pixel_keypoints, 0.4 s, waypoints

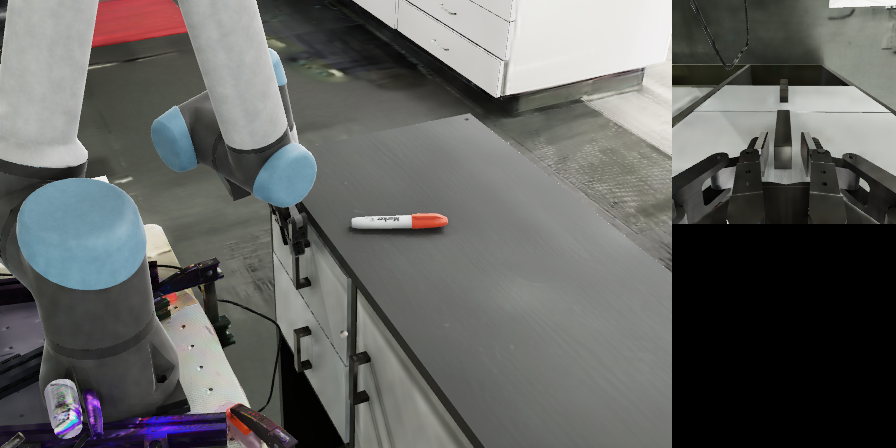R -66 23 1255, 14 79 60, -40 -51 76, 28. Camera 1023, 0 -83 -56

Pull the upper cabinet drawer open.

R439426498458533503450515494
